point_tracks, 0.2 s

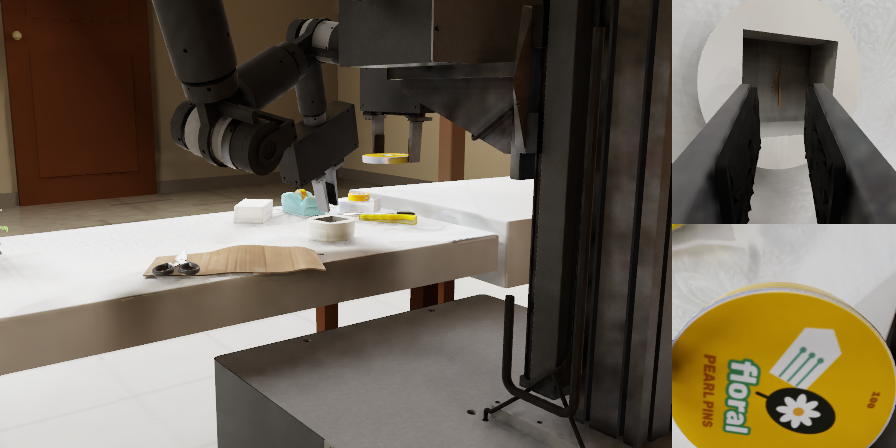R 111 -131 1283, 0 98 19, 64 15 -75, 85. L -15 -41 1230, 12 81 57, 63 -51 59, 15. Camera 265, 0 -98 -19
0: (397.2, 87.3, 1.260)
1: (376.6, 151.3, 1.322)
2: (416.4, 155.4, 1.243)
10: (318.3, 141.4, 1.162)
11: (333.6, 196.2, 1.240)
12: (320.9, 205.8, 1.219)

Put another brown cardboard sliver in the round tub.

0: (396.0, 88.0, 1.259)
1: (377.6, 152.2, 1.318)
2: (413.3, 155.9, 1.247)
10: (317.5, 136.5, 1.150)
11: (332.5, 192.7, 1.228)
12: (320.3, 202.2, 1.207)
